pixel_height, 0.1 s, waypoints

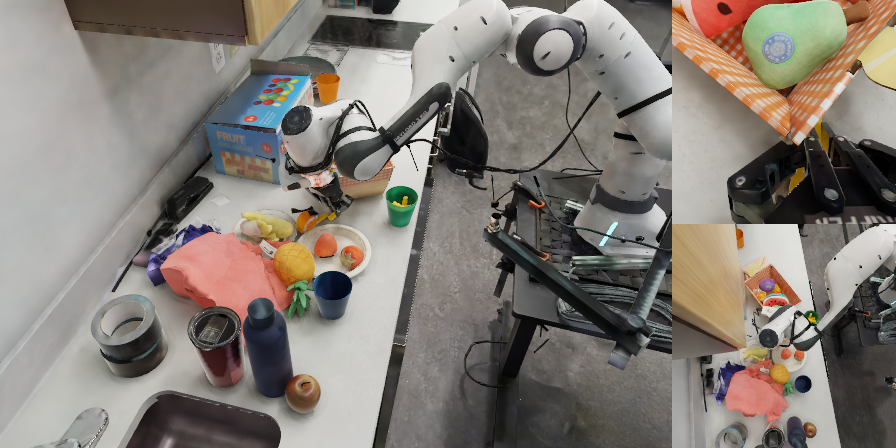R -7 833 941, 21 93 29, 82 -1 -58, 12. Camera 850, -1 68 73, 100 1 0

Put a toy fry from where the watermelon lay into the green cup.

R336209021501500500488
